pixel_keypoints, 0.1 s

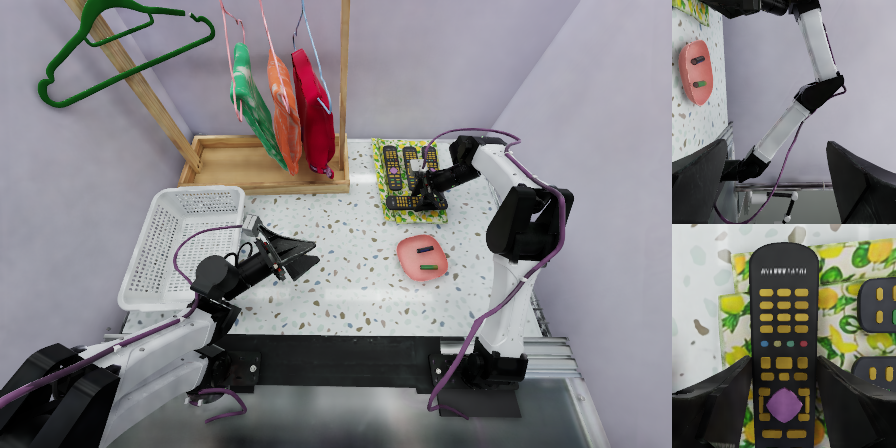R 254 -74 785, -72 34 61, -1 -88 48, 50. L -57 62 544, 82 -52 26, -2 -48 -88, 84. Camera 703, 0 -47 -88

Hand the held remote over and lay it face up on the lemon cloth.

R615445512578475524578464498 L426588500472528505477553495
